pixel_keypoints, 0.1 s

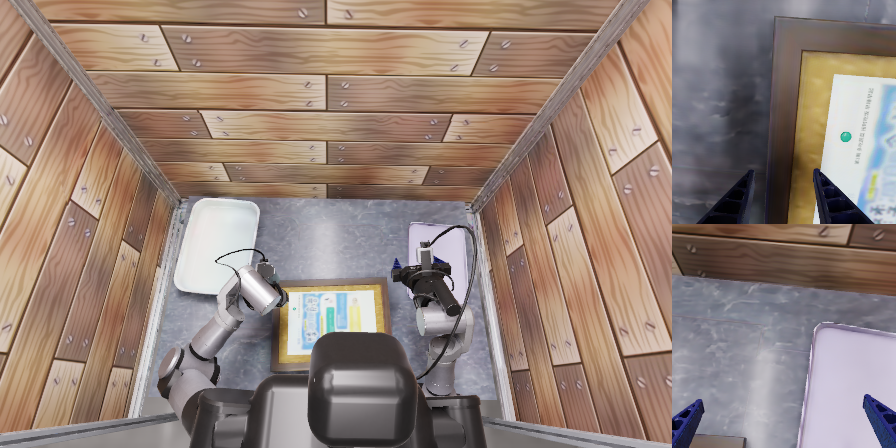R 237 104 1109, -10 -49 87, 99 -12 4, 103. L -203 259 1171, 0 30 95, 99 -12 4, 40. Camera 1270, 2 -42 -91

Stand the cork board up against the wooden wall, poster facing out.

L432633501449642497426643496
